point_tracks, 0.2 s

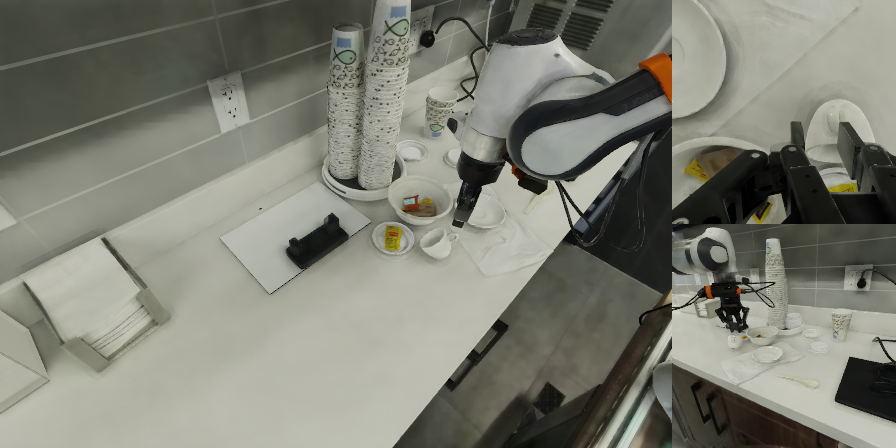R 255 -15 701, 1 67 74, -42 68 -60, 29. Camera 607, 1 -67 -74
0: (477.4, 170.9, 0.611)
1: (462.4, 208.9, 0.716)
2: (457.8, 224.9, 0.686)

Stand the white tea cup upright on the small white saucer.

0: (460.1, 167.6, 0.608)
1: (454.4, 201.9, 0.721)
2: (445.2, 231.3, 0.665)
